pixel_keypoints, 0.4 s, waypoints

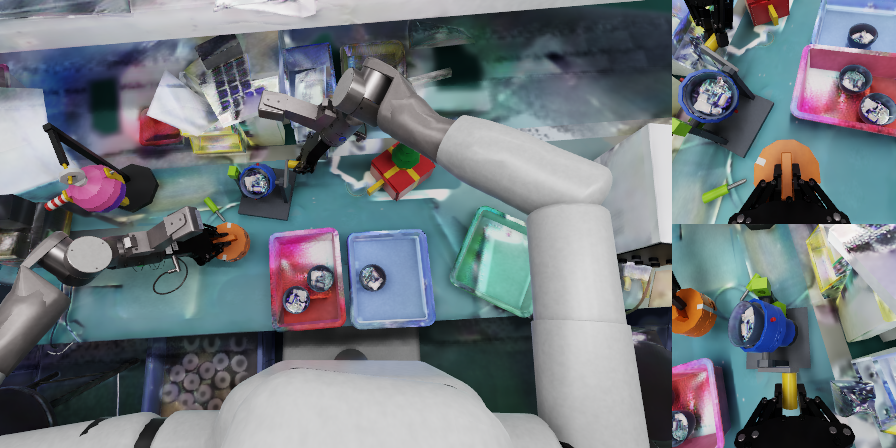R -81 -132 805, -49 30 82, 16 -89 42, 18. L -239 35 778, 64 -6 77, 33 92 -20, 12. Camera 855, -4 -27 -96

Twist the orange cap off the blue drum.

R489372500463417505464406496 L339534527393534526390522524
